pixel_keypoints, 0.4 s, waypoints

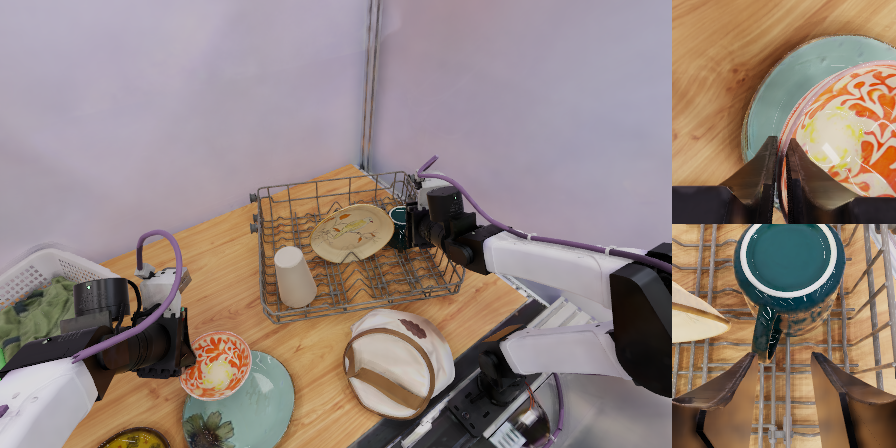R 184 15 796, -16 -25 95, 98 -14 13, 32. L -248 223 578, 19 17 97, 98 -3 -19, 6. Camera 684, 0 -73 -68

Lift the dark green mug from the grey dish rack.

R601534500567512500590507501 L310748523371719513361719514
